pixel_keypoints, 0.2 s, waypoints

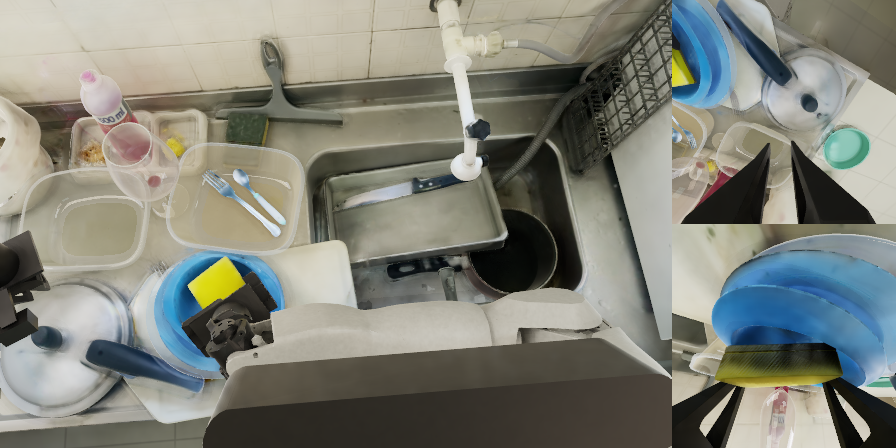R -175 128 911, -25 -15 96, -81 57 -12, 86. L -434 94 817, 7 41 91, -87 47 -15, 24. Camera 1012, 0 -30 -95

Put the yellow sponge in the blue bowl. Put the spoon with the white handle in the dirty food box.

R397656498420587498363648498 L151554501186611500217586501
